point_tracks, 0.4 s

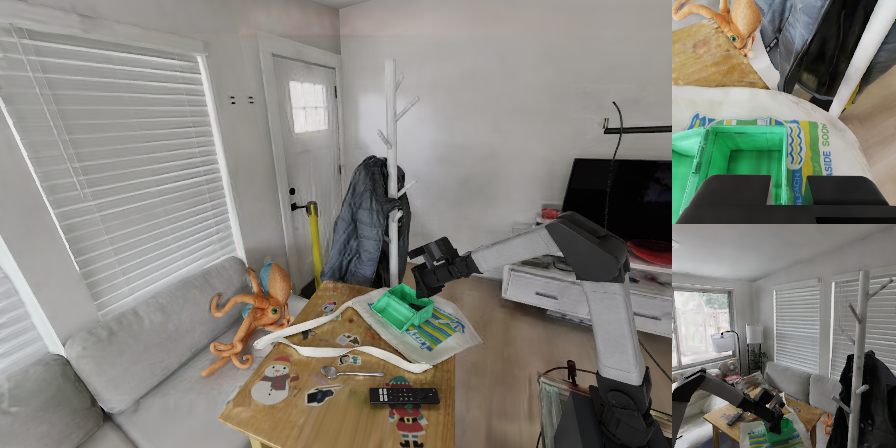R 276 242 897, -37 41 84, 84 -24 49, 1. Camera 621, -6 -93 -36
0: (444.6, 289.3, 0.797)
1: (416.9, 297.9, 0.892)
2: (421.3, 295.6, 0.902)

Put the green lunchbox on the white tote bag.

0: (444.2, 288.8, 0.798)
1: (417.1, 297.3, 0.894)
2: (421.3, 295.1, 0.903)
